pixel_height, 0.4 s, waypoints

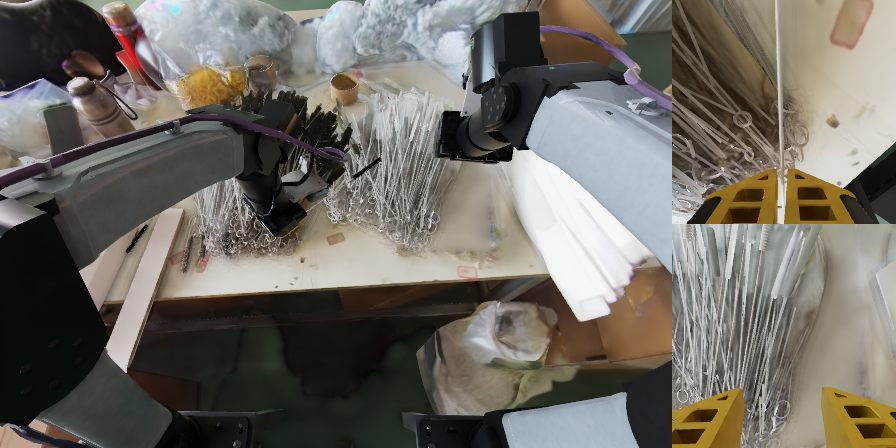R 197 382 370, 9 81 57, 99 -1 -15, 39. L -115 484 280, 4 100 8, 63 4 -77, 1. Camera 570, -3 87 50, 100 4 0

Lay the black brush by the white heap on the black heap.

R460146188500500500501 L257205112514457494499
